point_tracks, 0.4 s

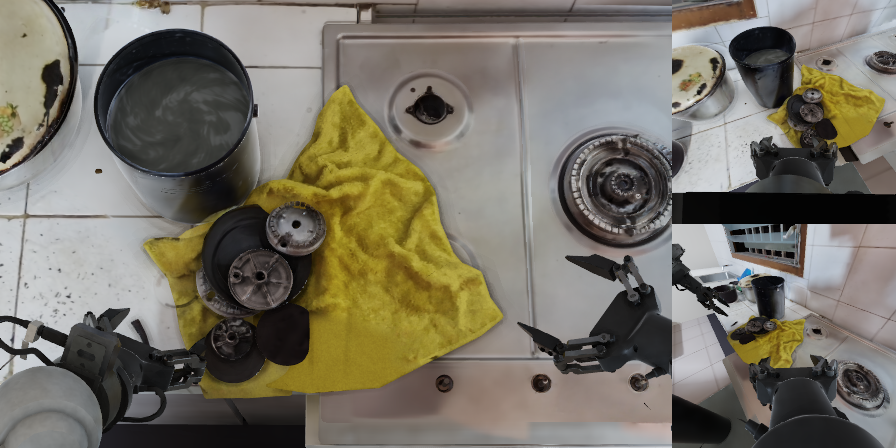R 221 72 1101, -63 -30 72, 61 -76 22, 89. L -186 112 1136, 19 -23 95, 93 35 -10, 89. Camera 1222, 0 -30 -95
0: (642.6, 334.6, 1.015)
1: (516.8, 333.1, 1.089)
2: (575.5, 252.2, 1.113)
10: (121.9, 367.1, 1.021)
11: (211.0, 345.2, 1.130)
12: (118.7, 308.9, 1.141)

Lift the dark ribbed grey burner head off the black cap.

0: (620.4, 285.0, 1.020)
1: (497.4, 309.3, 1.088)
2: (537.6, 218.4, 1.116)
10: (184.9, 325.0, 1.033)
11: (262.4, 319.7, 1.145)
12: (172.7, 278.5, 1.155)
